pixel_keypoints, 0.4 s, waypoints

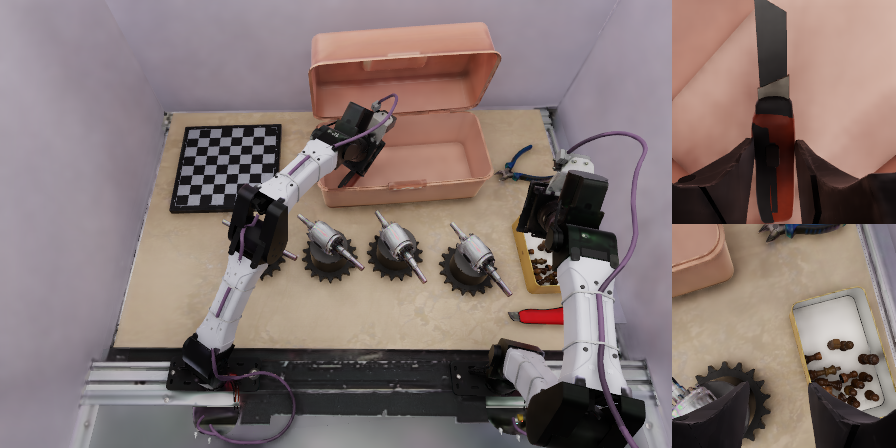R 408 -12 873, 19 -32 93, 97 19 -14, 44. L 66 -156 1120, 37 -8 92, 77 59 -26, 31. Camera 977, -3 -47 -88

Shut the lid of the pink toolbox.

R715522500682487500717496499 L508412513525422517519415510
